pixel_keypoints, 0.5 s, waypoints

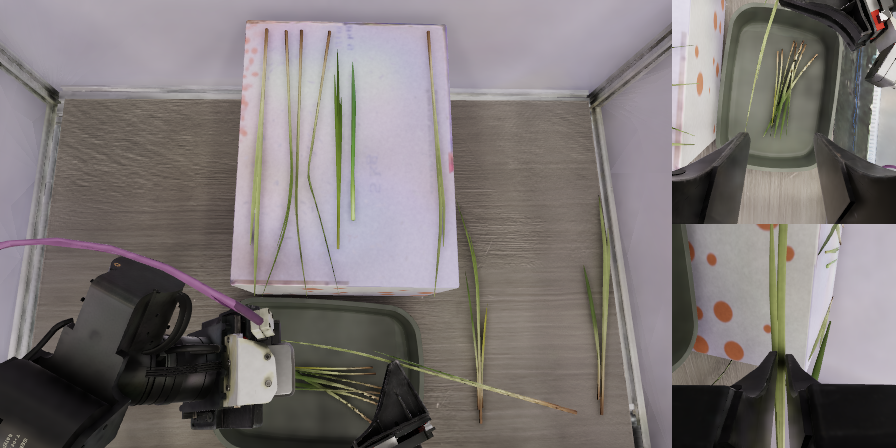R 74 204 595, -41 -78 46, -2 -50 -87, 6. L -87 166 497, 72 20 66, 8 93 -37, 52. Camera 851, 2 -21 -98

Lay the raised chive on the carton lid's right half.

R547841484478731410476737408 L323721513425771510425673514
